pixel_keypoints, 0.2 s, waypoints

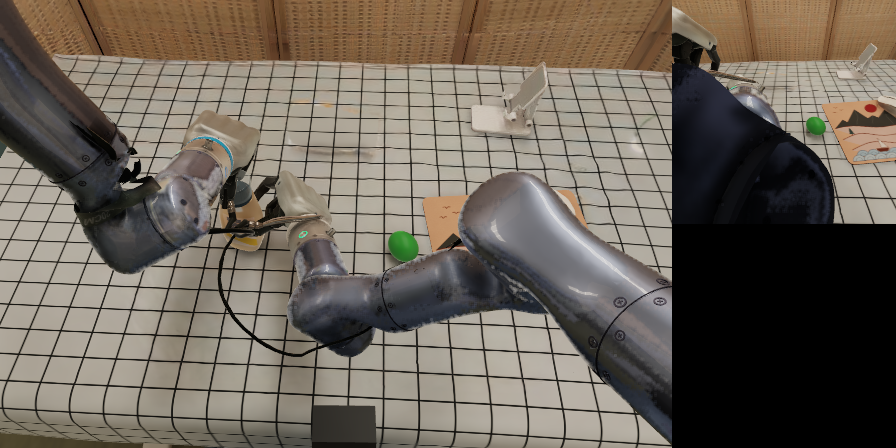R -132 -11 765, -92 14 37, 13 -78 62, 36, tips -14 97 115, -32 129 141, -36 80 97, -44 81 71, -62 81 66. L -145 -50 717, -3 60 80, 22 -77 59, 43, tips 1 93 124, 19 128 147, 22 76 85, 36 79 71, 53 80 66. Camera 699, -1 -56 -83

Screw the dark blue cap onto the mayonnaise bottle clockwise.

R485471500412497515414482486t500500501i500500500 L386351500402439482395454519t500500500i500500500
